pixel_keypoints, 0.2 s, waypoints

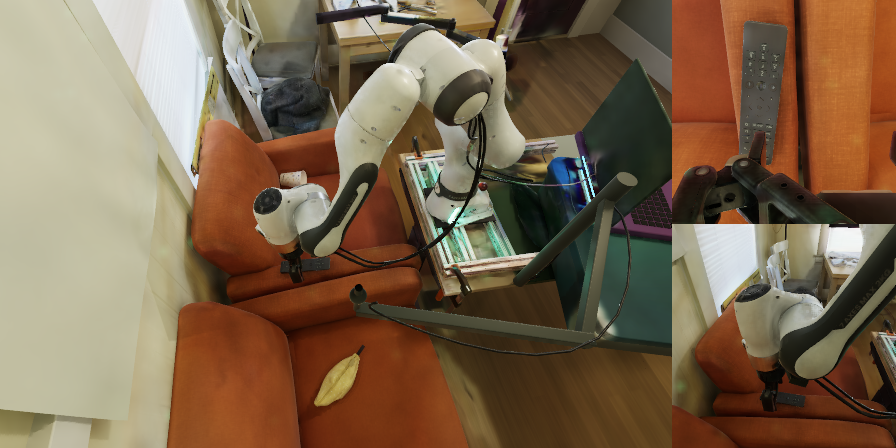R -108 130 1040, 13 53 84, 11 83 -54, 88. Camera 1278, 0 -54 -84

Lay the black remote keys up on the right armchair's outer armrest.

R452522534463527529461573531
